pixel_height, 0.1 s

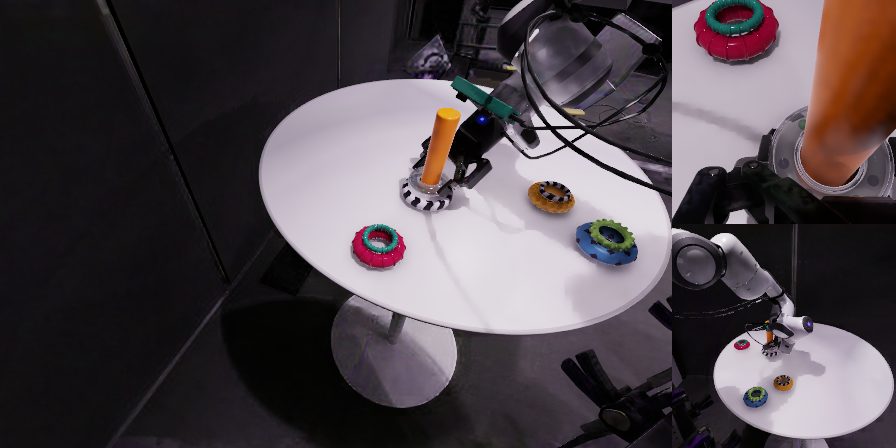R 189 423 519, -69 64 -32, -42 1 91, 83. Camera 464, 1 73 69, 100 -1 0

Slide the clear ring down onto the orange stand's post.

R427182042500500500486
